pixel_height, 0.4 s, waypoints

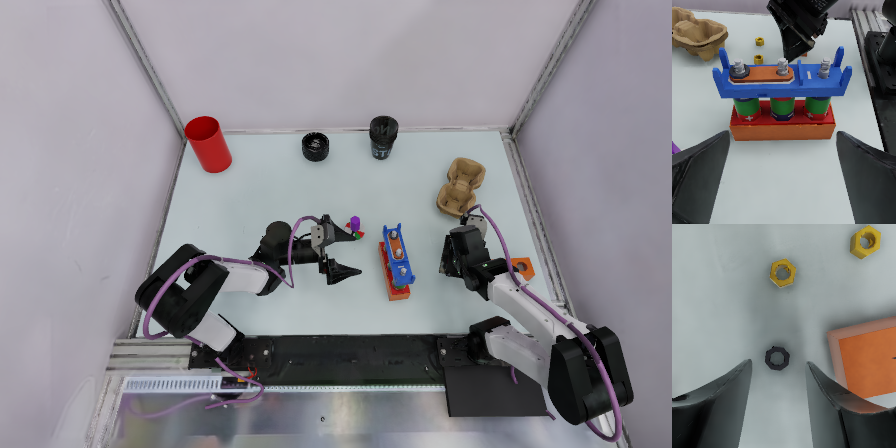R 304 917 408, 13 77 62, 98 0 -20, 45. L 29 817 394, 99 4 11, 11 -1 -99, 87. Camera 969, -1 86 51, 100 2 0

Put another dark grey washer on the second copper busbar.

R451269019501514499501 L354254152500500500501
